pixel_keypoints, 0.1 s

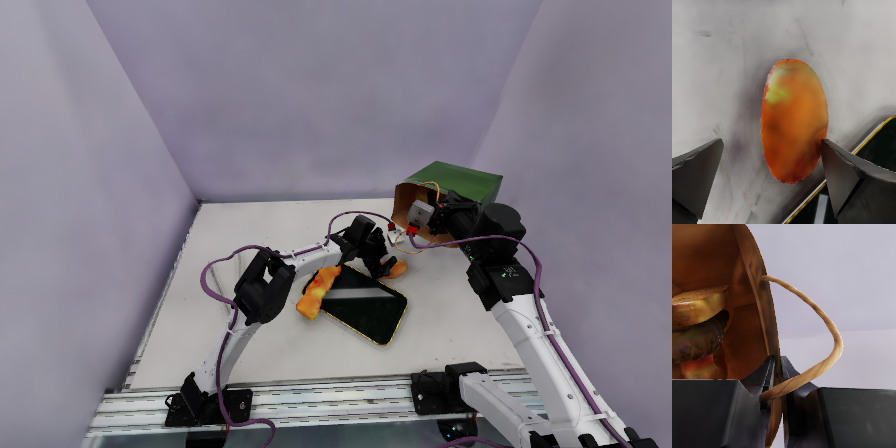R 270 -68 633, -24 -68 69, 15 -73 -67, 8. L 161 129 898, 78 23 58, 26 73 -63, 86. Camera 819, 0 -65 -76

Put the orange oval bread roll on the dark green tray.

R642510500610462496613453504 L526554512557586504545545513
